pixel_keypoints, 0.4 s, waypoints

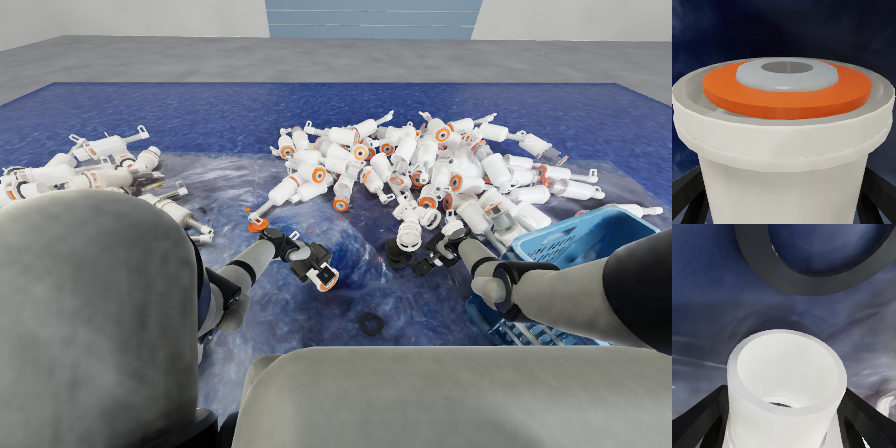R 368 109 884, 25 35 90, -61 -66 43, 58. L -58 154 833, 29 56 77, -71 67 -22, 76. Base. Camera 749, 0 -69 -72

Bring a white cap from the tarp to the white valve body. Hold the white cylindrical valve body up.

R609533500609552511601542489 L468544500477578506488561494 B500500500
